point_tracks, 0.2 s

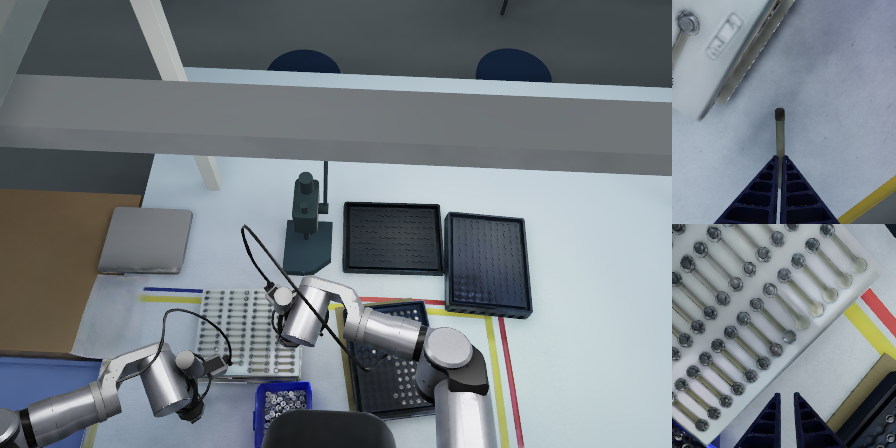R -81 255 1190, -17 30 94, 70 -63 33, 12. L -335 413 1149, -2 46 89, 60 72 -36, 5. Camera 1280, 2 -46 -89
0: (307.9, 324.8, 1.077)
1: (297.4, 334.8, 1.185)
2: (306.9, 325.5, 1.195)
10: (177.5, 394.2, 1.043)
11: (194.0, 406.8, 1.145)
12: (188.6, 397.6, 1.154)

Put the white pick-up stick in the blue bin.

0: (319.6, 332.4, 1.070)
1: (307.9, 341.8, 1.177)
2: (317.1, 332.6, 1.188)
10: (175.9, 393.1, 1.028)
11: (192.1, 404.9, 1.131)
12: (187.8, 397.5, 1.138)
